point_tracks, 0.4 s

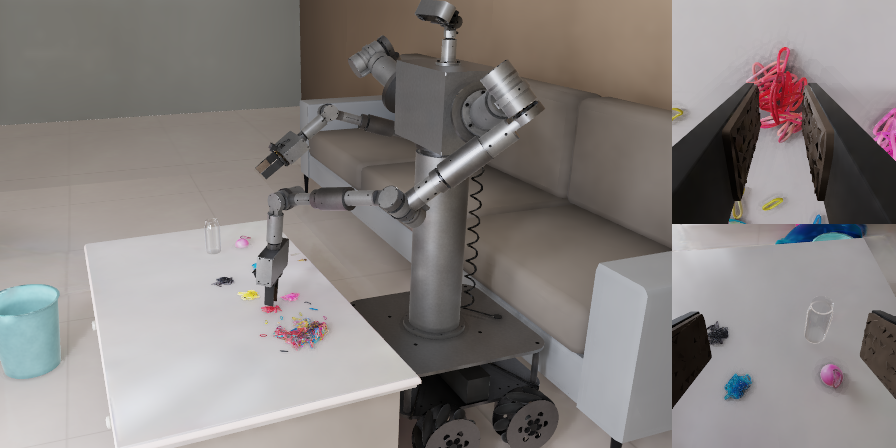R -239 -175 2240, -75 66 -6, -33 -29 90, 78. L -185 212 1929, -9 92 39, 24 -36 90, 21. Camera 897, 0 -94 -34
0: (290.8, 147.3, 2.248)
1: (266.9, 174.3, 2.196)
2: (260.1, 167.9, 2.285)
10: (273.0, 261.0, 1.882)
11: (273.2, 295.5, 1.947)
12: (268.5, 302.2, 1.910)

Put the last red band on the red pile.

0: (290.8, 147.3, 2.248)
1: (266.9, 174.4, 2.197)
2: (260.1, 167.9, 2.285)
10: (269.4, 265.4, 1.850)
11: (270.3, 300.9, 1.914)
12: (266.2, 307.7, 1.876)
